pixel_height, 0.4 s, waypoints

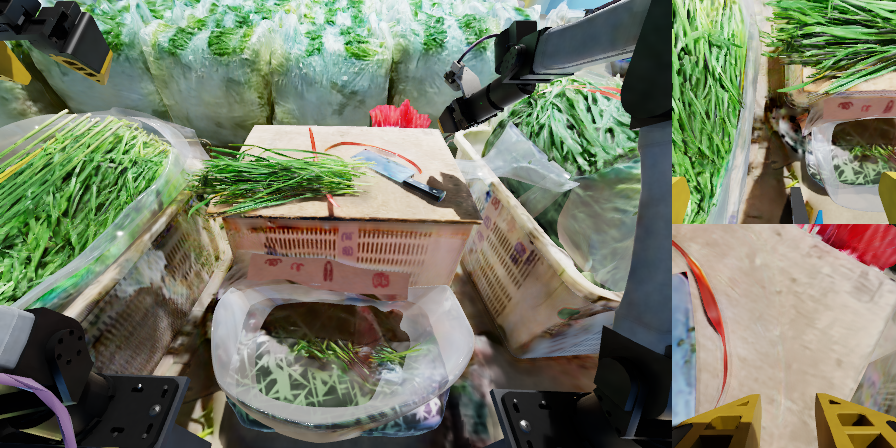R 269 285 643, -35 71 62, 85 -3 52, 23. L -334 98 365, 3 89 45, 100 -2 -5, 93. Camera 404, 0 69 72, 100 0 0

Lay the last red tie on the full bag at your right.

R417133089499469507501 L058073306
